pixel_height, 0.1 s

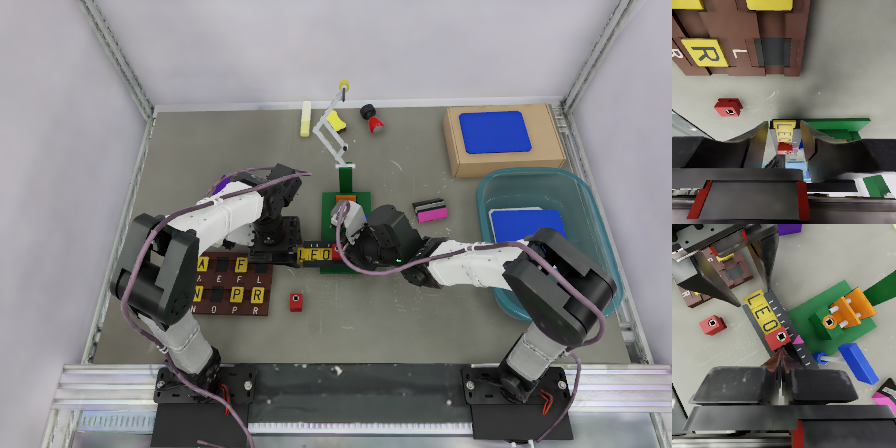R -8 898 433, -70 58 42, 51 0 86, 0. L -124 905 440, 1 100 0, 1 0 100, 53. Camera 959, -3 87 49, 100 4 0

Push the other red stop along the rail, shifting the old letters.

R346253062500500501500 L295253054500500500501
